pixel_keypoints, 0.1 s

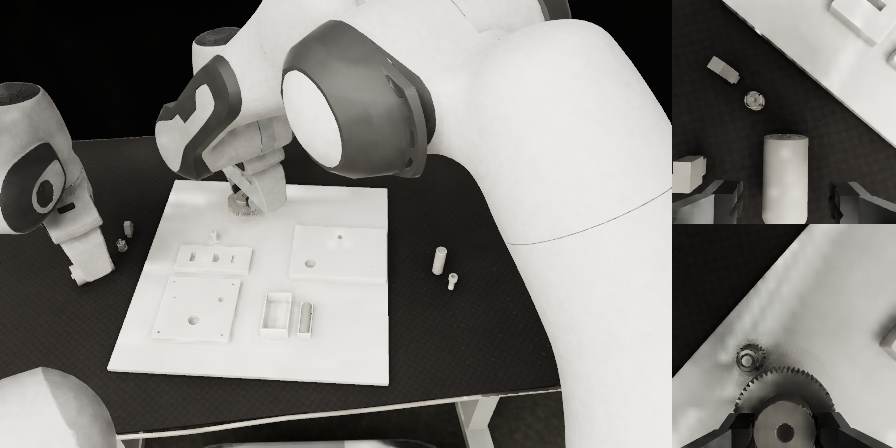R -150 -49 971, 0 69 72, 62 56 -55, 33. L -378 43 884, 0 69 73, 59 59 -56, 49. Camera 726, 0 -69 -73

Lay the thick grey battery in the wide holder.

R401371507405452497411462515 L223456500260564499242521501
